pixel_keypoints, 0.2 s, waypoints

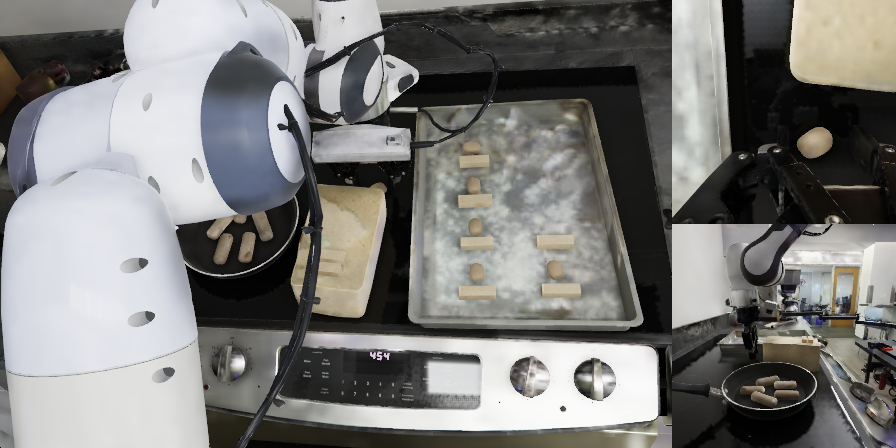R 62 -59 1090, 16 66 73, -98 1 21, 52. Camera 872, -17 -58 -80

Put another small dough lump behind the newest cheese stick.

R531361505562443507520445505
